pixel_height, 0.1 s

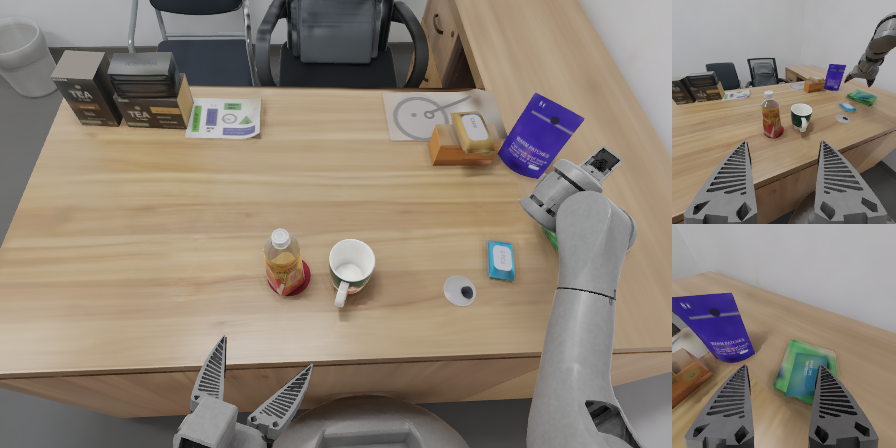R 519 666 468, 57 69 46, 63 0 -78, 119. L -69 604 130, 25 53 81, 96 0 -29, 119. Camera 773, 5 86 51, 100 -6 0

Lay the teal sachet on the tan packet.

R578210097500513500501 L265359169500500500501
